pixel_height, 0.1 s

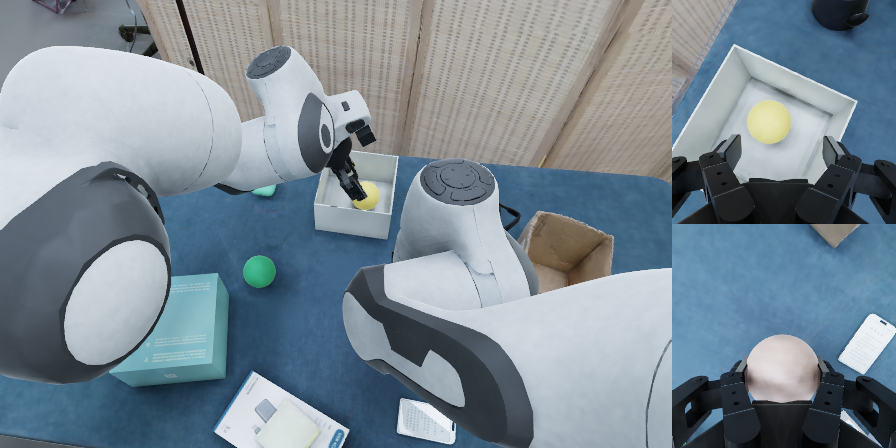R 114 643 259, 1 100 1, 33 0 -94, 51. L 32 661 539, 38 92 12, 28 1 -96, 73. Camera 785, -1 84 55, 100 1 0

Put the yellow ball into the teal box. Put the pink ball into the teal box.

R396274144499472500460 L330195128498509511499
